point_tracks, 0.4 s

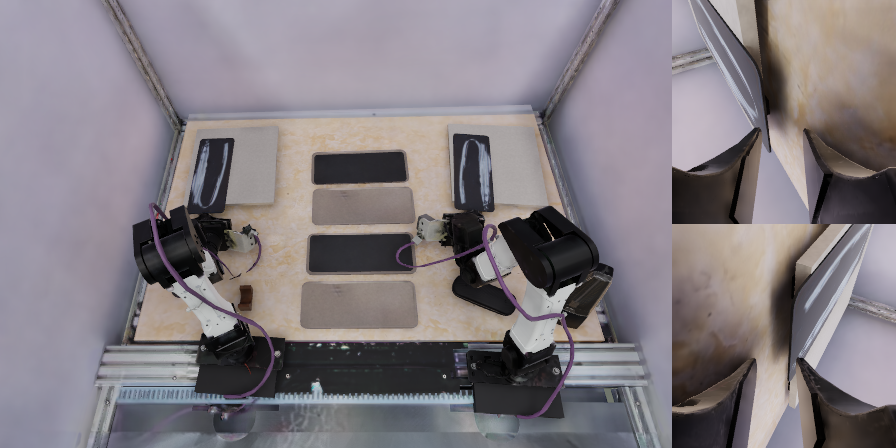R 360 -16 1095, 12 -52 85, 2 -85 -52, 30. L -351 -7 1121, 1 -52 85, 5 85 52, 30. Camera 984, -4 -49 -87
0: (478.8, 243.0, 0.994)
1: (469.4, 225.8, 1.108)
2: (473.0, 209.8, 1.082)
10: (193.7, 246.6, 1.019)
11: (209.1, 229.3, 1.134)
12: (205.3, 213.7, 1.108)

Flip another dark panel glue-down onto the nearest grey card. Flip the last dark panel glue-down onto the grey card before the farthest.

0: (478.8, 242.9, 0.994)
1: (469.5, 225.5, 1.108)
2: (473.1, 209.8, 1.082)
10: (193.3, 245.6, 1.019)
11: (208.7, 228.0, 1.134)
12: (204.9, 212.6, 1.108)
